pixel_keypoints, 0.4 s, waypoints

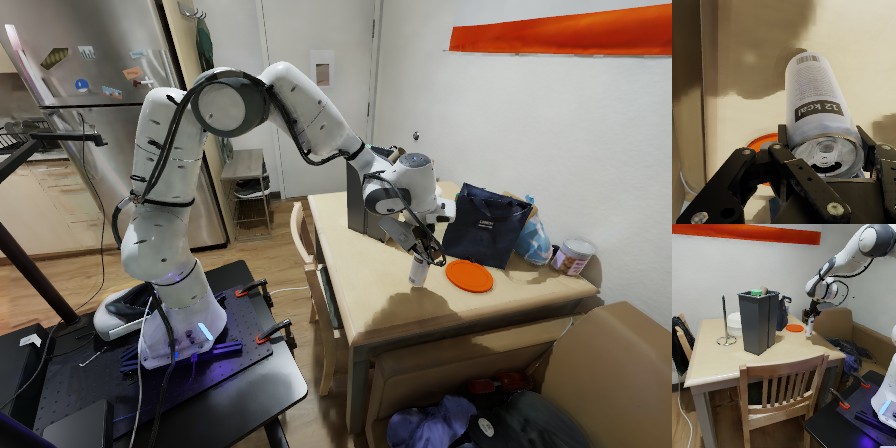R 275 98 828, 27 72 64, -40 -52 75, 57. Camera 693, 0 -83 -56

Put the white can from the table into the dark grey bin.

R575419410588480419570463422
